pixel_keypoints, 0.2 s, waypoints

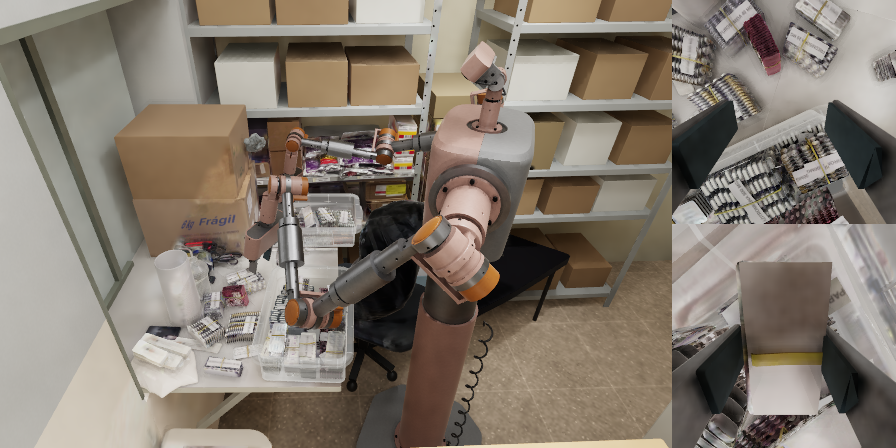R -204 -63 1664, -18 74 65, 53 -48 70, 45. L -226 115 1244, -23 73 64, 47 -49 73, 60. Camera 981, 0 -83 -56

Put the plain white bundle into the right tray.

R452447507445488509453479504 L430513501434543504416569499
